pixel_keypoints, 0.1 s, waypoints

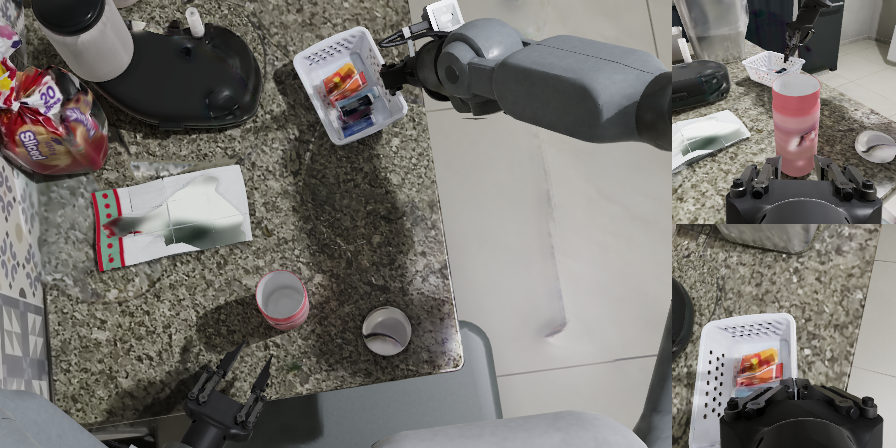R 68 -215 1379, -34 -9 93, 88 -38 29, 4. L -105 169 1246, 39 -65 65, 89 44 -9, 39. Camera 1350, 0 -20 -98

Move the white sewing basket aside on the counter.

R581268500541278500552271499 L378803500442711500399678500
